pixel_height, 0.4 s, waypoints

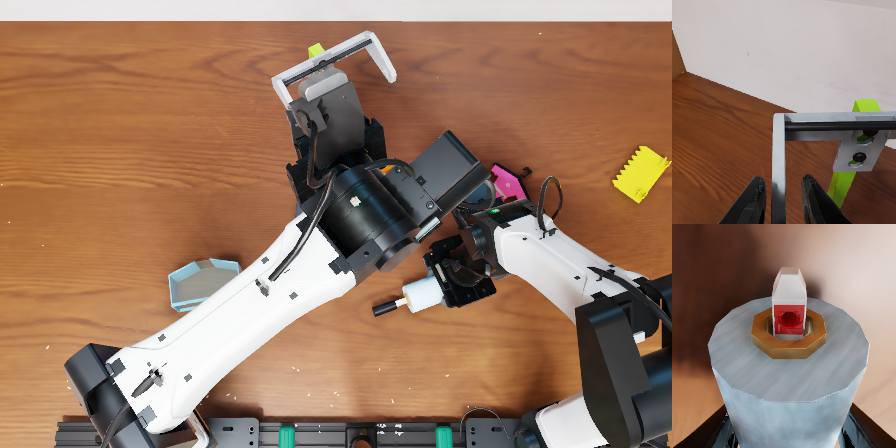R 163 880 204, -24 97 -10, 36 -1 -93, 44. L -37 532 312, -49 27 83, 86 0 51, 17. Camera 909, 0 94 33, 100 0 0

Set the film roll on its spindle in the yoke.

R475257140501524500456 L313110421507537516499
